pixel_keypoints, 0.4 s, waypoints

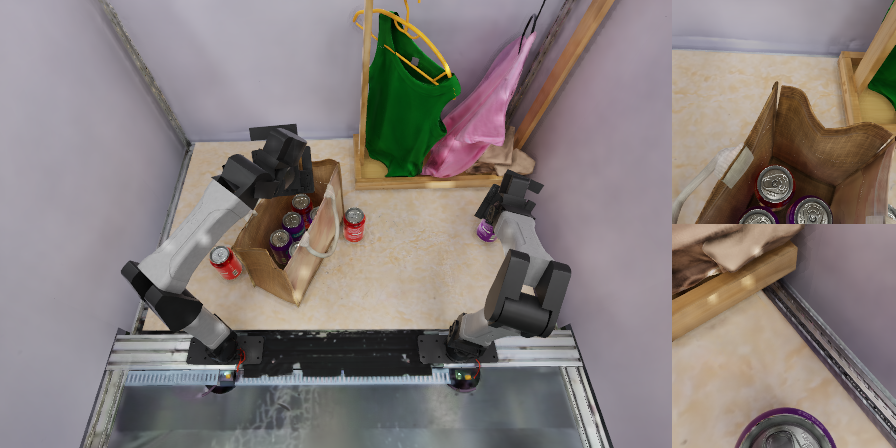R 463 -9 975, 45 -13 88, 80 49 -33, 63. L -107 -93 809, 5 -31 95, 99 -7 -7, 74. Camera 942, -3 -50 -86

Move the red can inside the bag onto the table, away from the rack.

R657503494644484497674508492 L462467638481447625447455615
